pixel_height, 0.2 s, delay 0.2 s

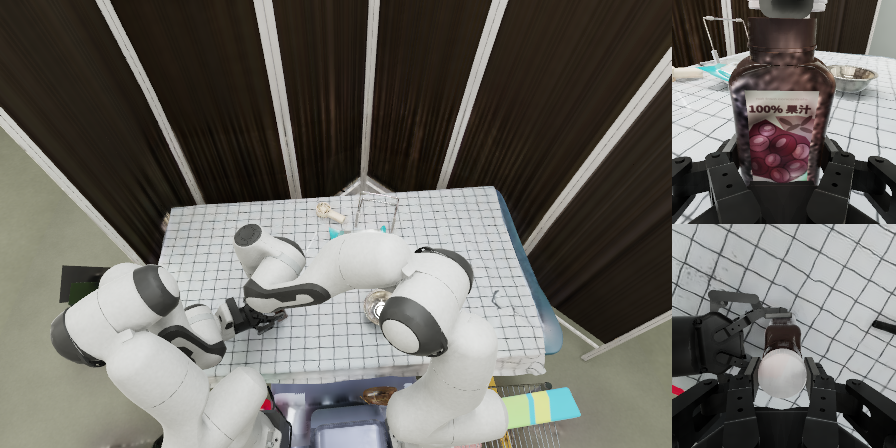R -226 1057 480, 0 100 0, 87 0 49, 38. L -228 1169 479, 84 26 47, 49 -1 -87, 60. Camera 1234, -2 82 57, 100 2 0

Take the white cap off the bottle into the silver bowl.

R284289201500501500463 L276306065500500500525
